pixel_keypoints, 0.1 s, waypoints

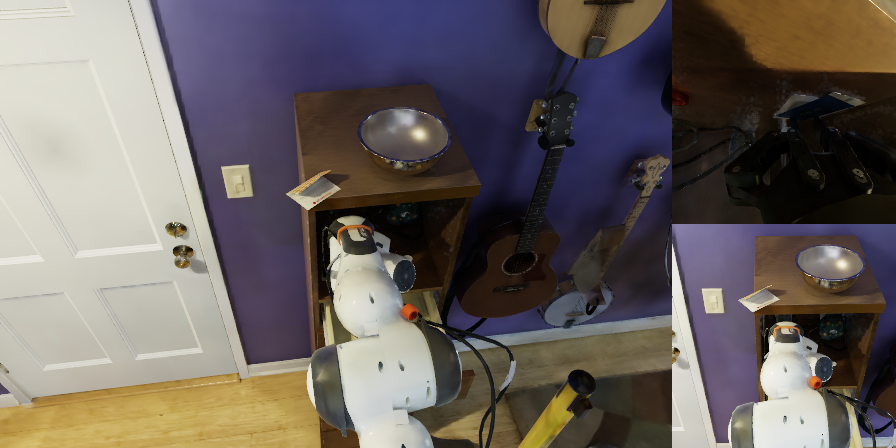R -5 96 1354, -45 -4 89, -83 39 -40, 26. Camera 1278, 0 -70 -71

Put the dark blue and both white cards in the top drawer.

R518564523503551519491559522
